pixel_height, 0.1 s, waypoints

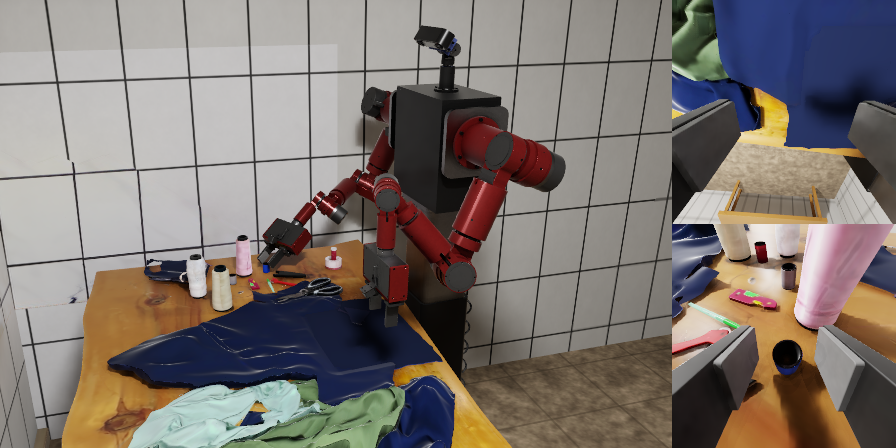R -222 836 1948, -58 57 -58, -70 0 71, 43. L 109 713 1359, -1 100 0, -35 0 94, 78. Camera 875, 0 34 94, 100 0 0

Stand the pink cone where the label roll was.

R267255058500500500501
